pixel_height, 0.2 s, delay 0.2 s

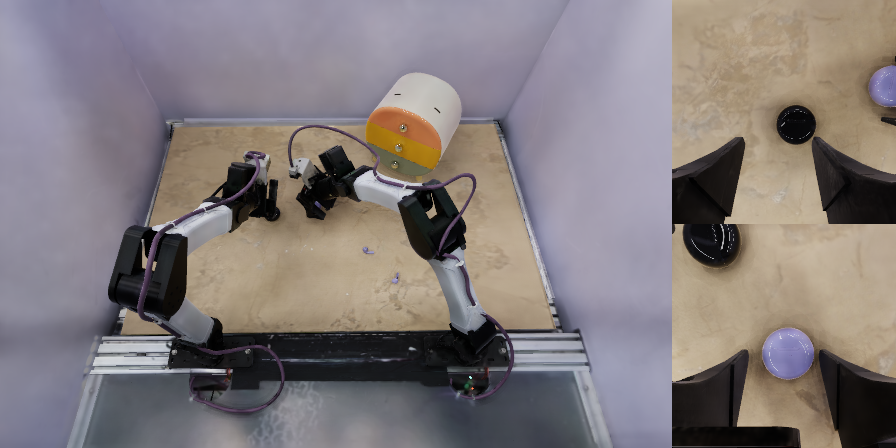R -67 923 585, -66 71 23, 33 1 94, 69. L -211 876 552, 10 71 69, 99 1 -15, 65. Camera 950, 0 87 49, 100 0 0

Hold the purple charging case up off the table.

R313203023501500501499 L261204074500500500501
